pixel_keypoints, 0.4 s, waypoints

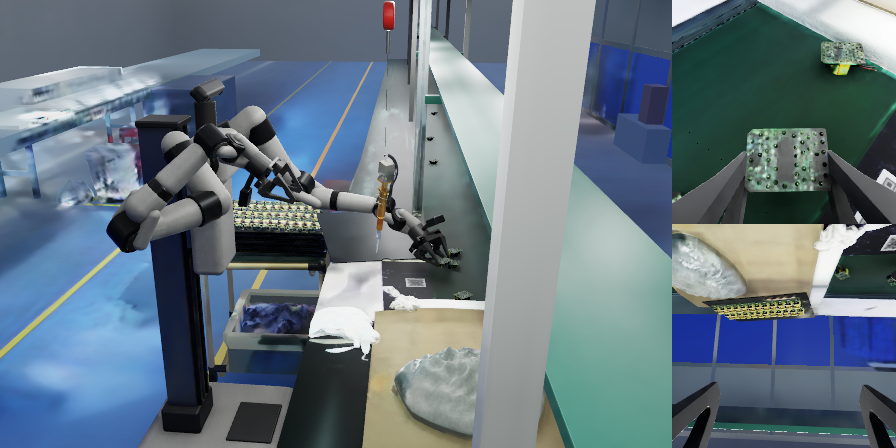R -103 -75 1521, 78 62 12, 12 -33 94, 89. L 322 112 1868, 56 71 -42, -77 27 -58, 47. Camera 804, 0 -94 -34

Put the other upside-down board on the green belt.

R420409500454463502462447498 L582521495608565505615555508
